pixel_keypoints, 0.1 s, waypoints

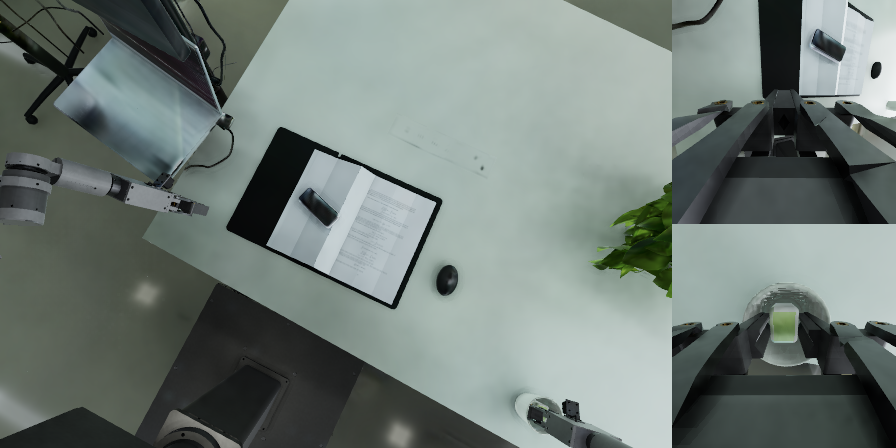R 473 435 947, 0 18 98, 96 27 -5, 30. L -310 -34 934, 48 17 86, 81 29 -51, 0. Camera 1084, 0 -18 -98

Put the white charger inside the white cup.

R731804503691775502715786502 L318458502367476501362473501
